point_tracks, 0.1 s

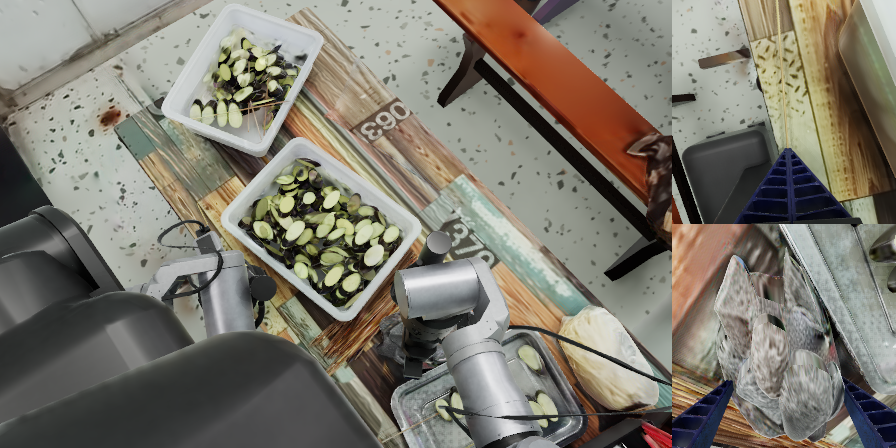R 138 216 891, 4 46 89, -13 88 -45, 100. L -189 127 924, -15 6 99, 88 -45 17, 2. Camera 930, 0 -34 -94
0: (416.8, 321.4, 0.785)
1: (411.4, 308.4, 0.919)
2: (407.7, 372.1, 0.864)
10: (235.5, 294.2, 0.806)
11: (244.0, 286.5, 0.926)
12: (233.6, 291.9, 0.922)

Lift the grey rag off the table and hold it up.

0: (417.0, 321.2, 0.785)
1: (411.4, 311.1, 0.916)
2: (408.0, 368.6, 0.867)
10: (228.8, 287.6, 0.779)
11: (238.3, 279.3, 0.899)
12: (228.5, 284.2, 0.896)
